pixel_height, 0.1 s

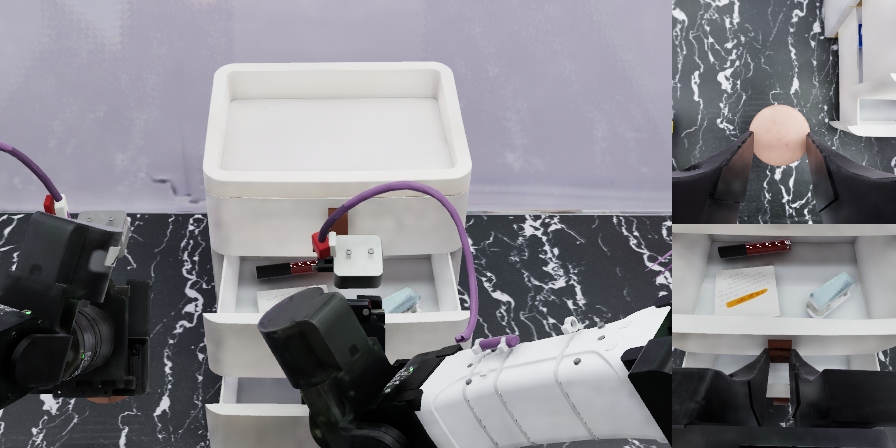R 8 617 602, -2 35 94, 100 0 2, 20. L -212 604 570, 0 65 76, 100 0 1, 53. Camera 737, 0 60 80, 100 -1 0

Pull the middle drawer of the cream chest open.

R349397119499502498494 L107370132500500500495
